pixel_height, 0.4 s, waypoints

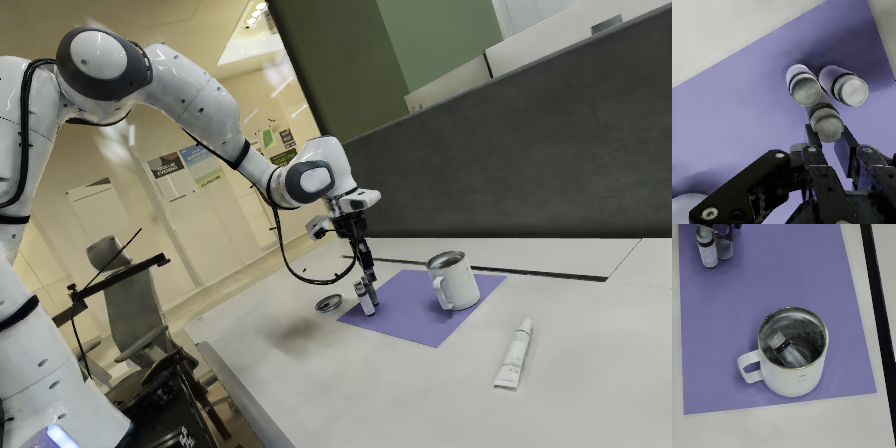R -43 318 849, -4 100 0, -15 -1 99, 19. Camera 407, -8 19 98, 92 39 0

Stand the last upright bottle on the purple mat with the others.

R373279078500500496481
